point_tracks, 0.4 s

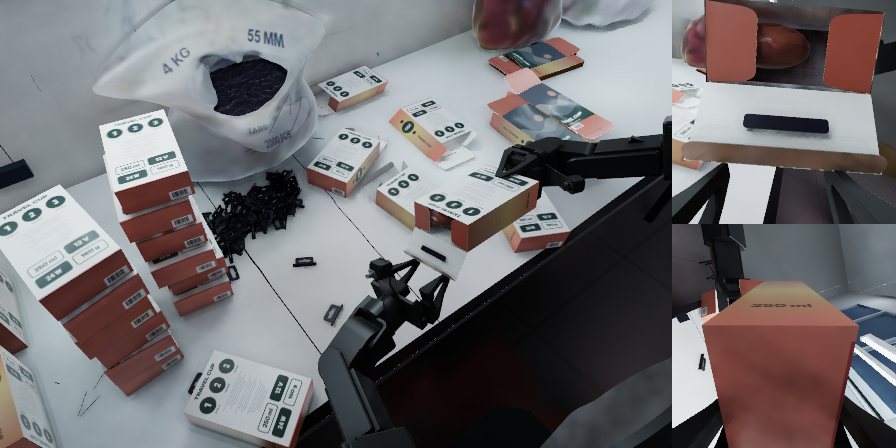R 304 -65 837, -77 41 -49, -12 -85 -52, 55. L 164 83 793, 70 -61 36, 62 28 -74, 67. Camera 832, -1 -66 -75
0: (536.6, 165.9, 0.896)
1: (499.6, 206.2, 0.856)
2: (502.3, 170.3, 0.817)
10: (383.8, 318.4, 0.750)
11: (449.5, 280.4, 0.761)
12: (411.3, 262.8, 0.825)

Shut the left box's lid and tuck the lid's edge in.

0: (536.7, 166.7, 0.896)
1: (499.8, 206.0, 0.855)
2: (502.3, 172.4, 0.819)
10: (370.1, 285.0, 0.695)
11: (444.6, 261.5, 0.721)
12: (405.0, 241.8, 0.784)
